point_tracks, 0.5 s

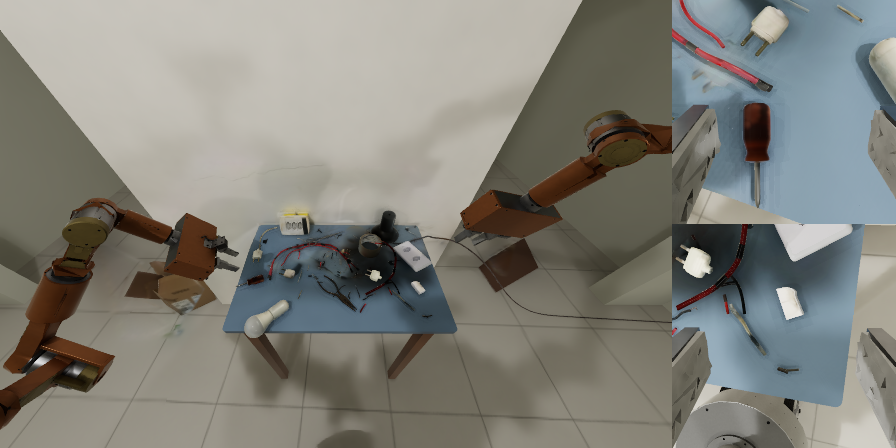R 333 38 537, -26 51 82, 97 13 22, 44. L -288 103 599, 55 45 70, 33 65 -68, 44. Base. Head 0 44. Camera 660, 0 -72 -69
0: (513.4, 212.9, 0.438)
1: (457.7, 237.7, 0.530)
2: (478.9, 240.7, 0.544)
10: (189.2, 244.1, 0.514)
11: (233.5, 269.7, 0.577)
12: (233.3, 252.1, 0.621)
base: (0.000, 0.000, 0.000)
head: (0.000, 0.767)

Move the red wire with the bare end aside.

0: (513.3, 212.9, 0.438)
1: (457.7, 237.6, 0.530)
2: (478.8, 240.6, 0.544)
10: (189.2, 244.1, 0.514)
11: (233.5, 269.7, 0.577)
12: (233.3, 252.0, 0.621)
base: (0.024, -0.004, 0.000)
head: (0.000, 0.766)
